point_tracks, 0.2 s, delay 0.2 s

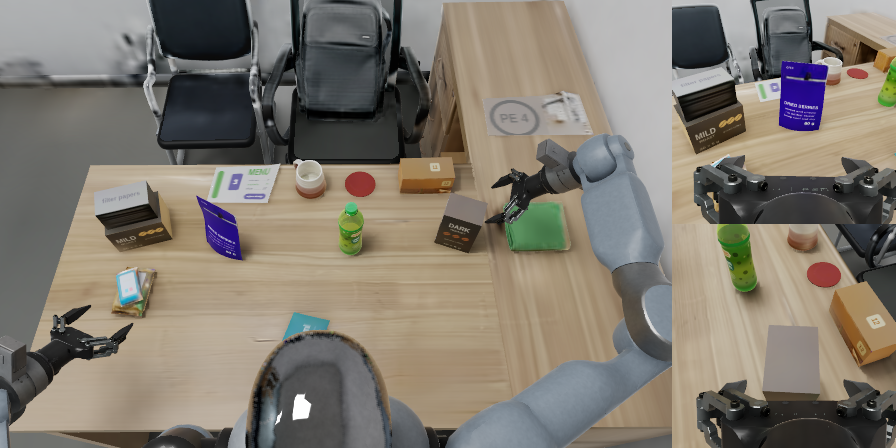R 374 -46 1183, -51 28 81, 30 -83 48, 103. L -461 186 993, 32 -36 87, 93 31 -21, 103. Camera 1197, -1 -50 -87
0: (529.2, 188.4, 1.085)
1: (484.5, 225.9, 1.153)
2: (492.1, 185.6, 1.212)
10: (64.6, 348.7, 0.888)
11: (137.2, 325.1, 0.980)
12: (87.7, 304.1, 1.006)

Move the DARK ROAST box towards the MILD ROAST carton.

0: (523.3, 191.0, 1.097)
1: (479.4, 228.0, 1.166)
2: (487.3, 187.8, 1.224)
